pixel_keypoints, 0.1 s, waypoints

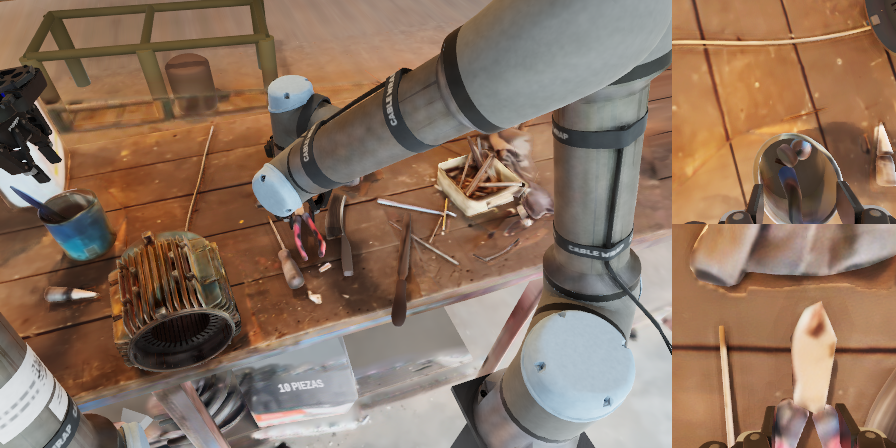R -75 -7 931, 0 67 74, 94 -25 23, 44. L -521 -101 779, 21 65 73, 5 74 -67, 52. Camera 715, 0 -67 -74

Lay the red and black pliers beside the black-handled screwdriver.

R463442515461505518472501509 L163334500206438497223396502
